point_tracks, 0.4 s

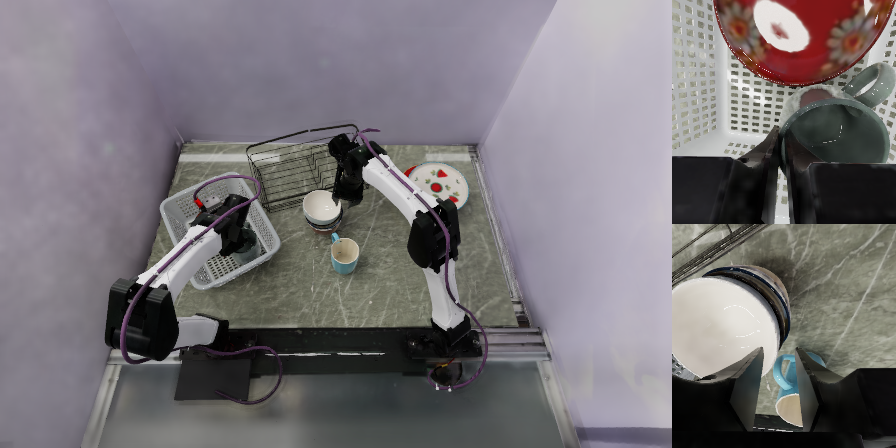R 22 -66 997, -13 22 97, 98 20 8, 32. L -310 67 963, -40 7 91, 78 -49 38, 7. Camera 969, 1 -51 -86
0: (350.1, 189.4, 0.881)
1: (334.9, 200.3, 0.995)
2: (351.7, 203.9, 0.999)
10: (234.2, 246.7, 0.853)
11: (233.3, 244.5, 0.968)
12: (224.8, 249.4, 0.957)

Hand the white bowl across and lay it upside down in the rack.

0: (348.8, 193.5, 0.896)
1: (333.4, 203.5, 1.010)
2: (350.1, 207.2, 1.015)
10: (235.9, 248.3, 0.869)
11: (235.1, 246.3, 0.984)
12: (229.0, 249.8, 0.977)
